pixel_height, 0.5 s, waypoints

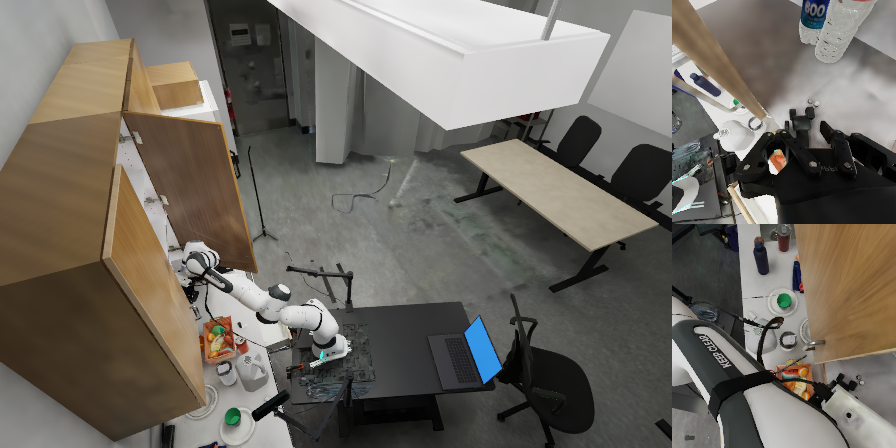R -781 1471 1005, -22 79 -57, -93 0 37, 58. Camera 2001, 0 67 74, 100 0 0

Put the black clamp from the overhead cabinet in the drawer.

R184308519501500502501
